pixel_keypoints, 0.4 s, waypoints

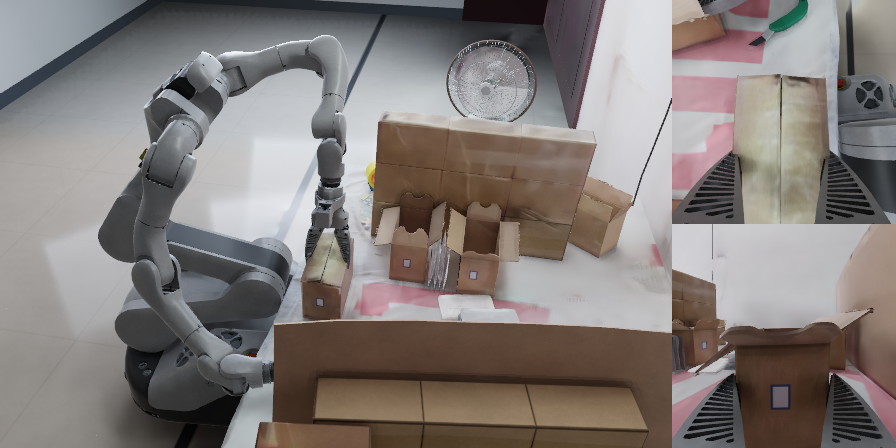R 86 348 1614, 99 -5 11, 12 57 -82, 117. L -23 108 1864, -3 91 42, -98 -12 17, 108. Camera 1286, 0 -83 -56

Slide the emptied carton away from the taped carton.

R488716499532689489539732509 L493503500472556500513564500
